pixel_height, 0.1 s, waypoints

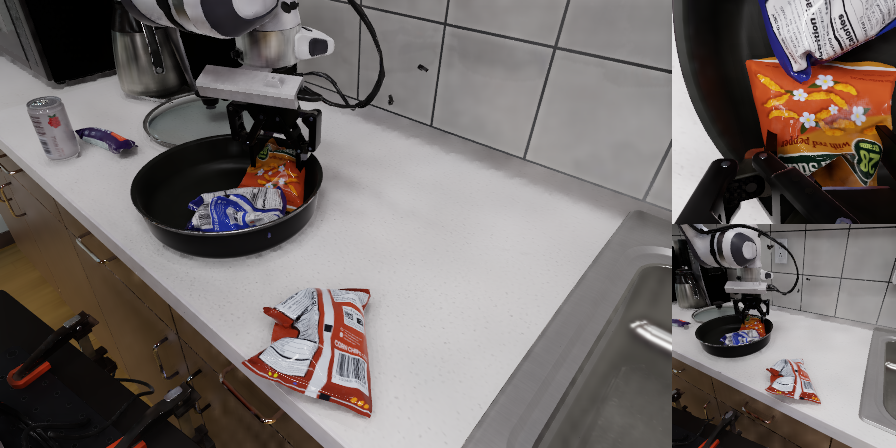R -90 377 651, 0 100 0, -96 0 28, 72. Camera 427, 0 60 80, 100 -1 0

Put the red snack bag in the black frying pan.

R276166053500500500501
